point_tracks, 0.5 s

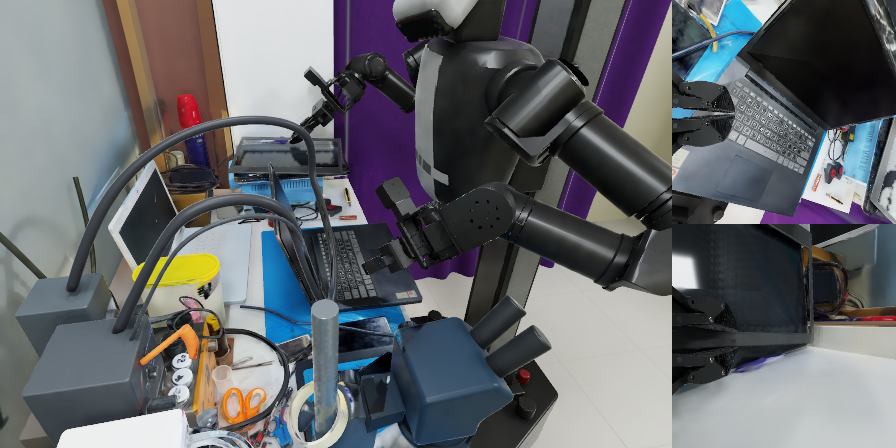R -143 -281 1356, -74 54 41, -1 -61 79, 20. L 69 96 900, -45 32 84, 77 -34 54, 0. Camera 665, 0 -85 -53
0: (318.9, 116.1, 1.308)
1: (292.4, 142.2, 1.341)
2: (293.3, 136.9, 1.372)
10: (398.5, 253.5, 0.799)
11: (370.5, 266.0, 0.905)
12: (363.9, 269.6, 0.894)

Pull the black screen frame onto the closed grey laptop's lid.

0: (319.2, 117.8, 1.309)
1: (292.8, 144.8, 1.338)
2: (294.0, 137.4, 1.381)
10: (398.5, 253.9, 0.799)
11: (370.6, 266.4, 0.904)
12: (364.0, 270.0, 0.894)
